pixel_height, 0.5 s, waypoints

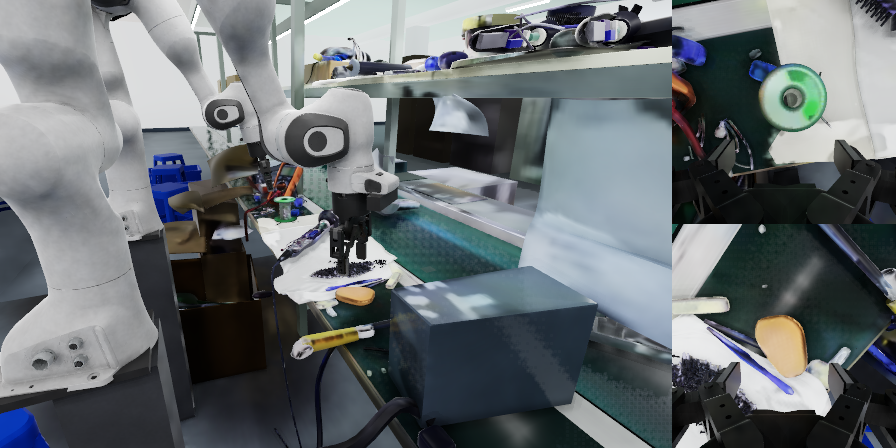R 35 317 653, 4 100 -1, -48 1 -88, 75. L -223 280 1161, 18 98 5, 24 0 -97, 85. Camera 399, 0 34 94, 100 0 0

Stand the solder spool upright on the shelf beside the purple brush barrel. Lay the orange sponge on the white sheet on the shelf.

R359272061499500499499 L274191105500500500501
